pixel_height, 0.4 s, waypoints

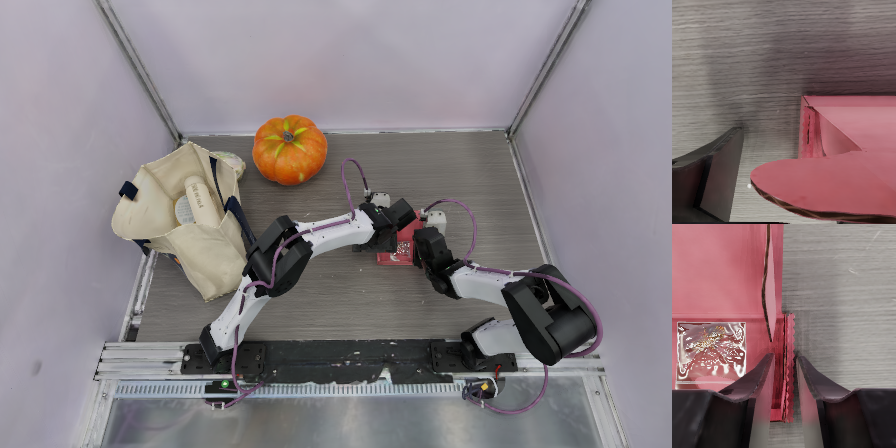R 227 940 457, 3 62 78, 100 -4 -1, 20. L 86 942 470, 0 89 46, 100 1 -2, 66. Camera 962, -2 87 50, 100 2 0

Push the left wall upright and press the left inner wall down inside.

R421250022500500491500 L372248014500501501501
